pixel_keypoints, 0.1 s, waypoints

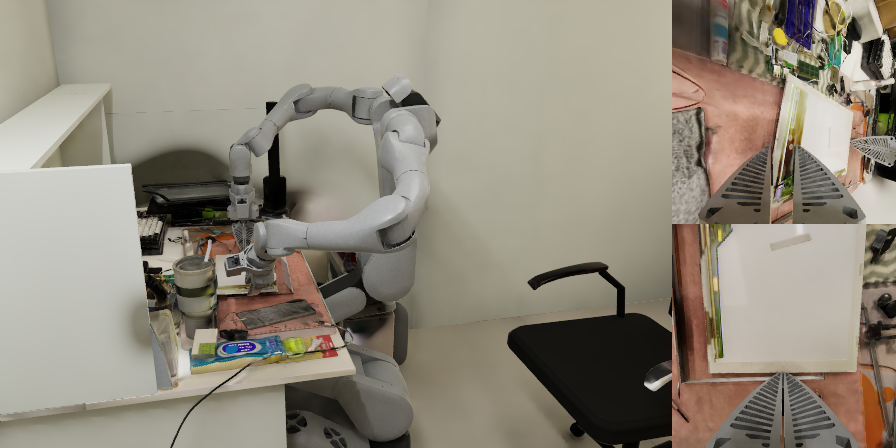R -310 89 2059, -1 94 34, -99 4 -13, 0. L -247 182 1745, -28 46 84, -26 -88 40, 28. Base. Camera 805, 0 -94 -34

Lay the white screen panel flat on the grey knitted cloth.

R409490500414540499408540499 L426579498416581500420601506 B500500500
